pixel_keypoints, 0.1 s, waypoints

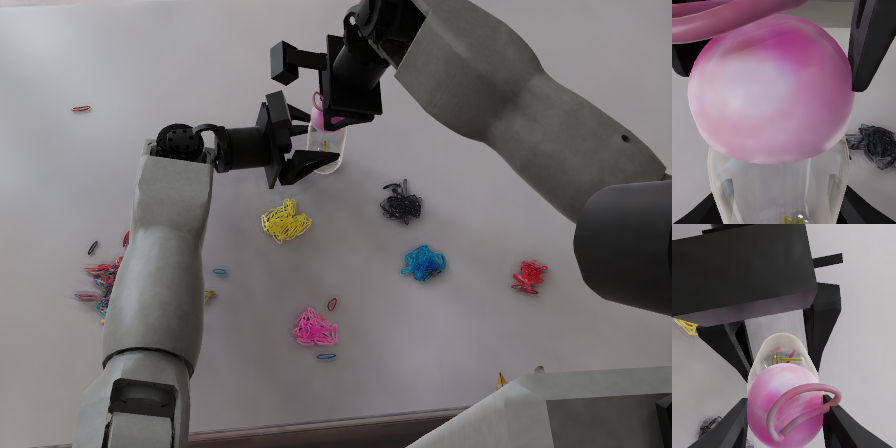R -8 -150 940, -35 37 86, -6 -92 38, 42. L -14 -119 1014, 94 -12 33, 24 90 -36, 52. Camera 938, 7 -39 -92

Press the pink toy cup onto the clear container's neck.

R528258507495347514494327497 L409388498496407500485350498
